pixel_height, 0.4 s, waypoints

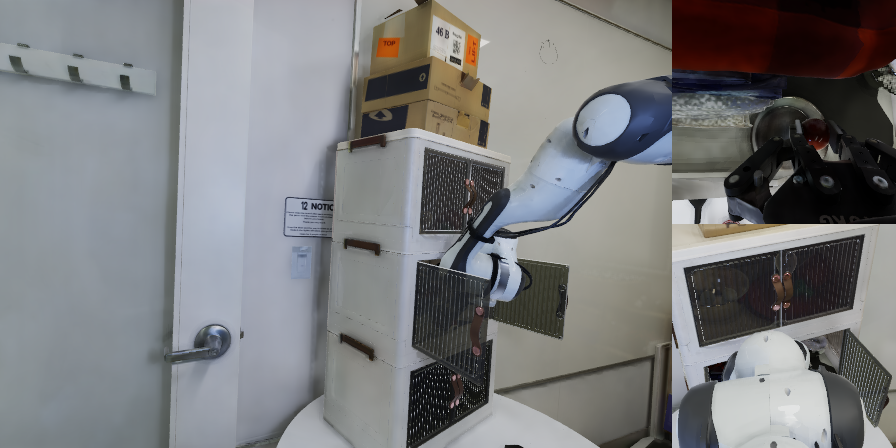R 358 315 959, -14 84 52, 75 -25 61, 33. Camera 628, 0 4 100, 100 -5 0

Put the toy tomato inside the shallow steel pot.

R453321311500499499491
